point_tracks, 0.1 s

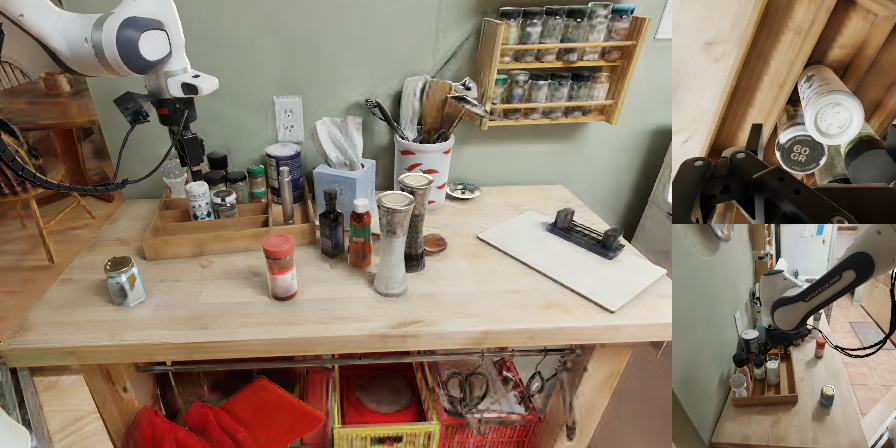R -308 -108 890, 4 85 52, -53 -42 73, 88. Camera 510, -3 -86 -51
0: (178.4, 118.4, 0.827)
1: (199.4, 182.5, 0.851)
2: (185.3, 165.5, 0.930)

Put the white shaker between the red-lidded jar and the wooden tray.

0: (180.3, 120.4, 0.846)
1: (199.2, 183.5, 0.867)
2: (186.2, 166.9, 0.947)
